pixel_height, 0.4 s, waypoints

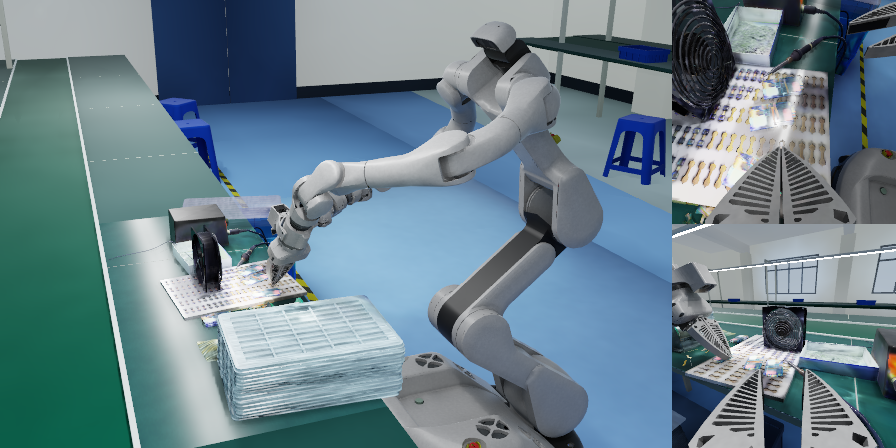R -153 755 1994, -68 21 -70, -71 0 70, 54. L -163 800 1769, -32 83 45, 82 0 58, 0. Camera 833, 0 34 94, 100 0 0

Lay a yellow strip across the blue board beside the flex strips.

R283233078500500500499 L271274052500499500500
